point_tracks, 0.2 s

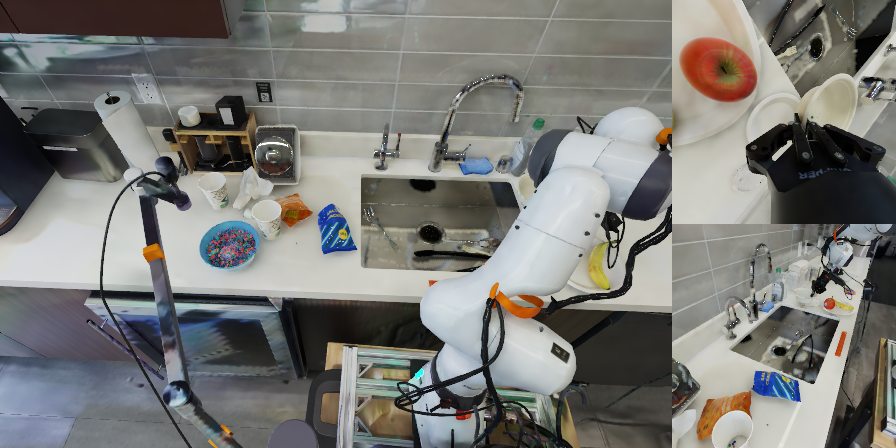R 704 -62 1174, -36 23 91, -63 -78 -5, 10. Camera 1131, 0 -62 -78
0: (593.4, 193.0, 1.066)
1: (559.0, 208.2, 1.175)
2: (553.5, 200.9, 1.174)

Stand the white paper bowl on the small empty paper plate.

0: (607.3, 196.1, 1.066)
1: (571.4, 212.3, 1.173)
2: (565.6, 204.9, 1.172)
